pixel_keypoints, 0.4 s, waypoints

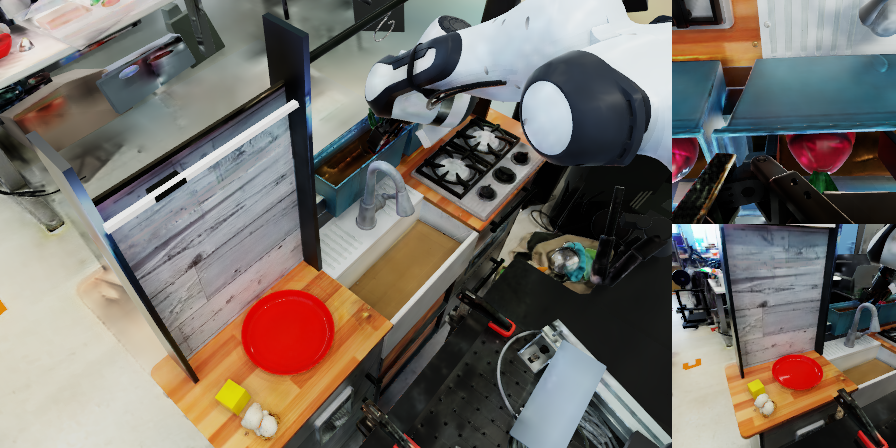R 107 -186 1111, -27 40 88, -67 57 -47, 73. Camera 916, 0 -62 -79

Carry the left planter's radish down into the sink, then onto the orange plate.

R564329510556362508532391512
